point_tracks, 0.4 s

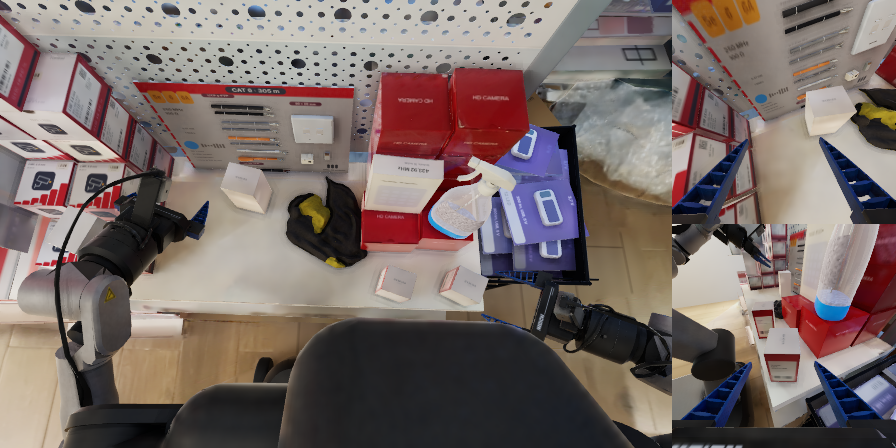R 332 150 735, -85 -26 46, 41 -88 25, 91. L -314 -54 713, 16 -58 80, 93 35 7, 98. Camera 838, 0 -28 -96
0: (560.3, 317.7, 0.679)
1: (486.8, 320.7, 0.721)
2: (502.5, 271.3, 0.749)
10: (146.4, 233.1, 0.618)
11: (209.0, 207.6, 0.717)
12: (153.2, 186.9, 0.709)

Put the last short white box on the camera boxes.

0: (560.3, 317.6, 0.680)
1: (486.7, 320.9, 0.721)
2: (502.5, 271.1, 0.749)
10: (202.1, 230.5, 0.646)
11: (257.5, 202.2, 0.734)
12: (204.0, 188.3, 0.742)
